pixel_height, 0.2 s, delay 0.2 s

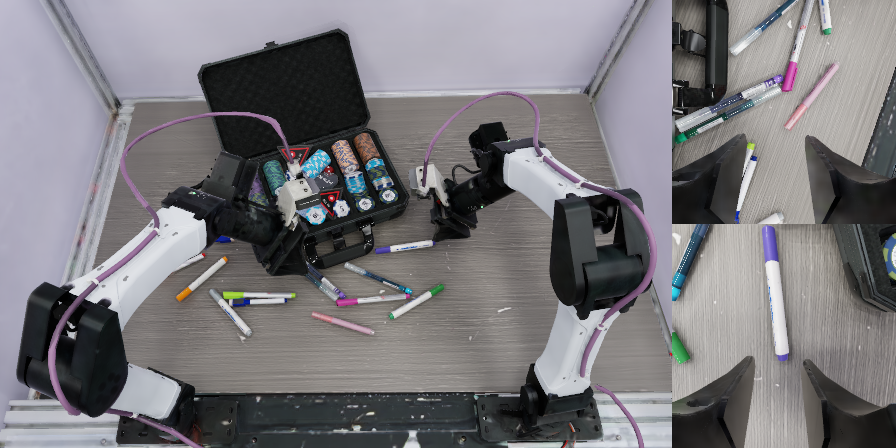R 164 880 500, -68 74 -3, -3 1 100, 36. L -87 810 406, 74 67 8, 36 -29 -89, 42. Camera 951, -3 86 50, 100 3 0

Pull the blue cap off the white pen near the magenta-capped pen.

R428229069502487504499 L305257146500509498499
